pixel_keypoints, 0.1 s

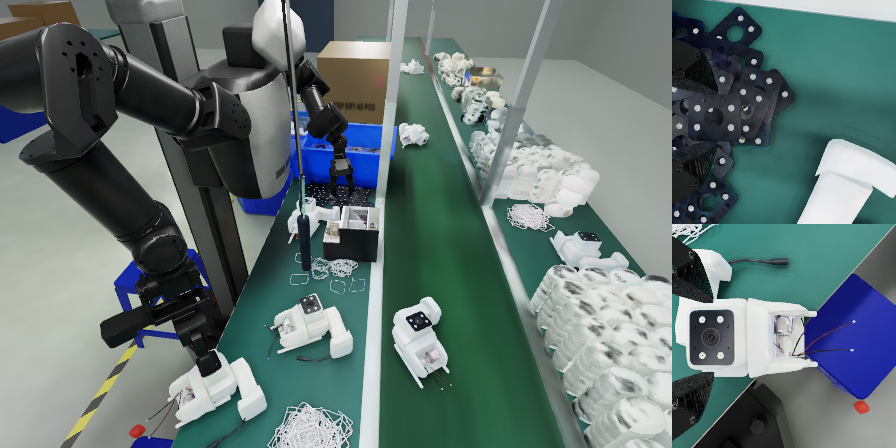R -288 304 732, 2 81 58, -58 -47 67, 64. L 28 -119 1393, 7 78 62, -100 8 0, 44. Camera 819, 0 -78 -62

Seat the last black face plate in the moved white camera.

R357651497378725494365680500 L505415500500456492512454496
